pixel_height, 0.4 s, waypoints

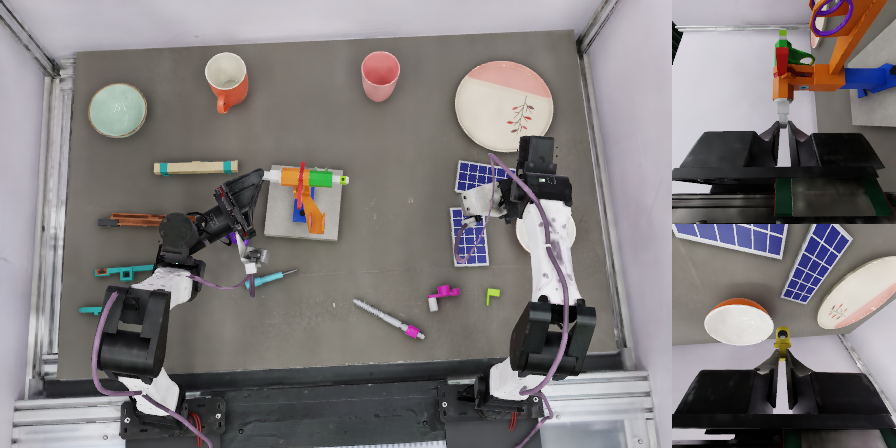R 376 1310 413, 10 96 26, -25 -22 94, 9. L -145 1265 426, 86 -1 50, 1 100 1, 12. Camera 1441, 0 97 26, 100 0 0

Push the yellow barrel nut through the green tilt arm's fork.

R500160125535491526491 L260178176500500500488
